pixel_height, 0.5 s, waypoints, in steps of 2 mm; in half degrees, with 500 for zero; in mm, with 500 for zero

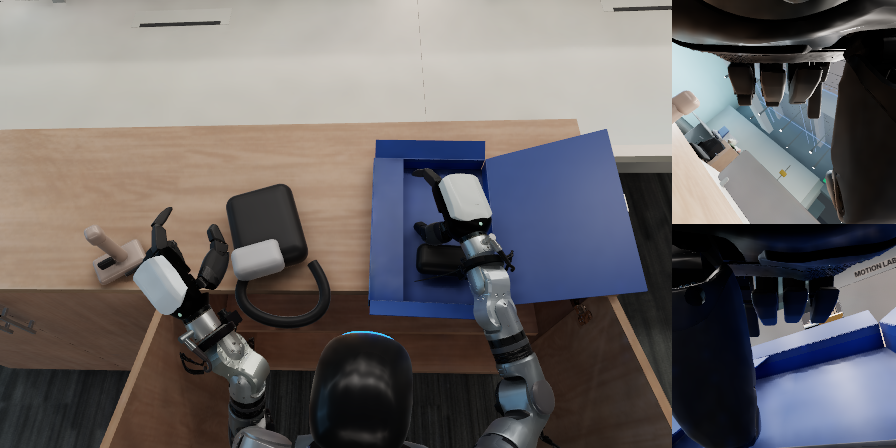R 115 811 481, -48 71 51, 2 59 -81, 90, tips 0 -76 196, 1 -179 207, 12 -114 113, 30 -118 109, 54 -128 112. L -285 688 375, 9 7 99, -78 -62 12, 68, tips -12 80 196, -13 152 204, -9 106 114, 9 110 112, 30 124 107. Camera 1751, -5 88 47, 100 6 0

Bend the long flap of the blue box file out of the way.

R418198475503500500499t500500500i500500500 L128239519487430476508t500501500i500500500
